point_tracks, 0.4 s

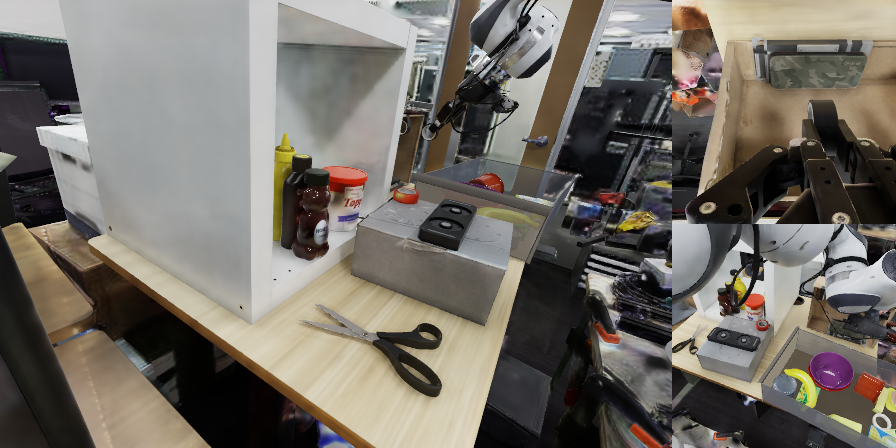R 289 -280 945, -56 55 61, -58 26 -77, 18. Camera 313, 10 -91 -40
0: (468.8, 94.9, 0.872)
1: (437.4, 127.6, 0.960)
2: (433.0, 128.1, 0.931)

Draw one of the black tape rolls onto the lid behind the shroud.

0: (472.4, 91.4, 0.813)
1: (441.0, 130.2, 0.891)
2: (438.3, 130.2, 0.876)
